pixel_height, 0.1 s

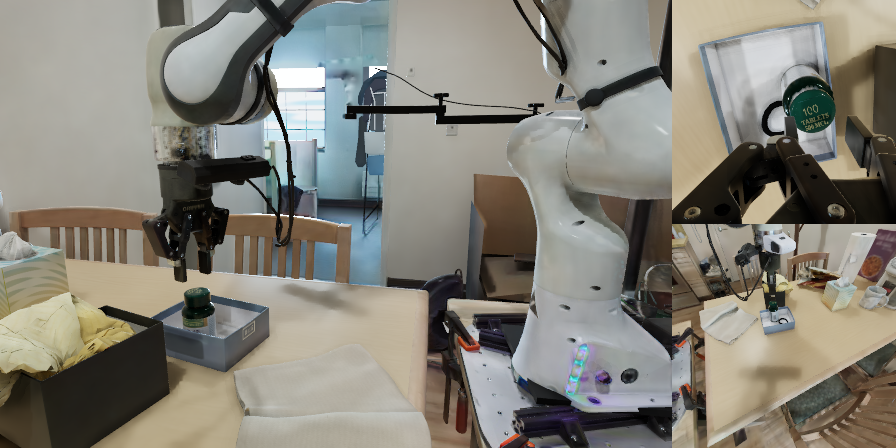R -221 218 611, 0 100 -1, -55 -1 -84, 41. Camera 363, 0 23 97, 100 -1 0

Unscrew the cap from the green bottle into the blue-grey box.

R197270145501501500499
